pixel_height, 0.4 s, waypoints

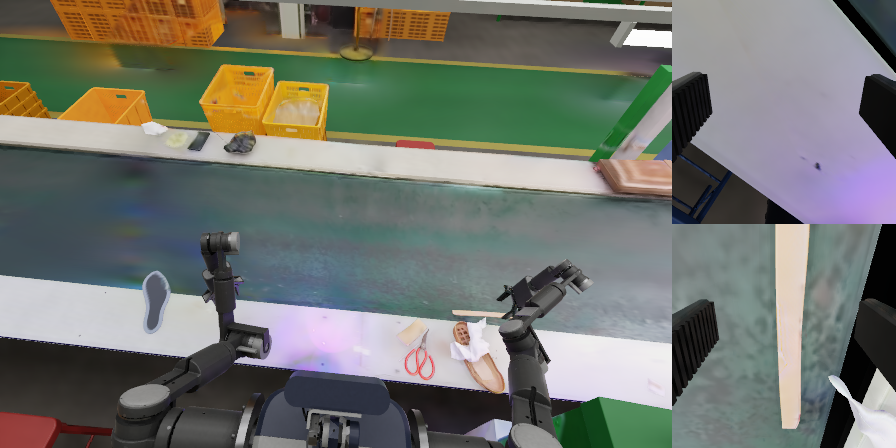R 697 1248 611, -21 98 2, -7 0 -100, 71. L -374 1122 577, -4 100 -3, 80 5 60, 75. Camera 1301, 2 77 64, 100 -2 0

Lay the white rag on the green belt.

R502310071497499499504 L227300178500500500500
